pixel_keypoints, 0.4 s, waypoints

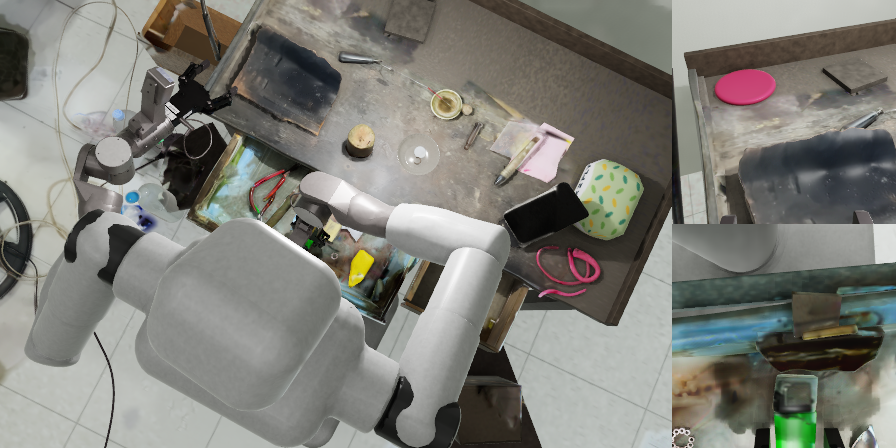R -63 32 1343, -11 30 95, -83 -55 8, 32. L -233 -287 1151, 66 -64 39, 72 69 -8, 70. Camera 1259, 0 -15 -99

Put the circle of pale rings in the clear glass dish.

R477497484481529486465513486
